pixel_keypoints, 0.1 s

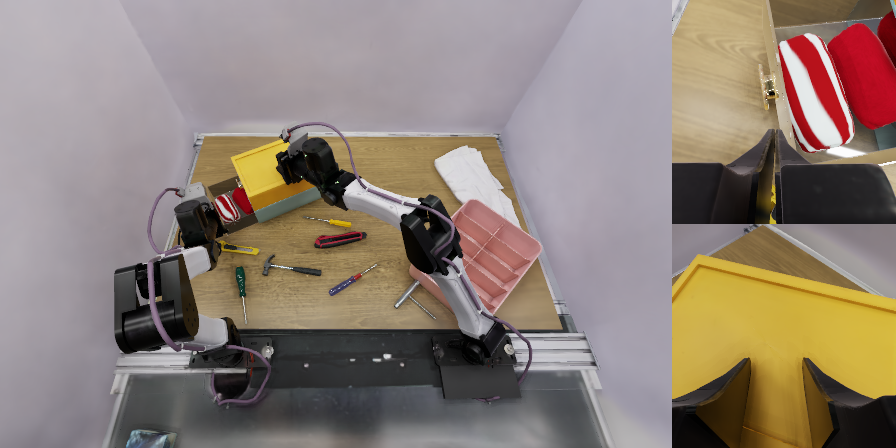R -149 -177 899, -70 -48 53, 70 -62 36, 42. L -357 -12 921, -22 -49 84, 95 -30 7, 0. Camera 854, 0 -50 -87

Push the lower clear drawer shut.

R476437509441424509459403512 L387524517400484506393486510
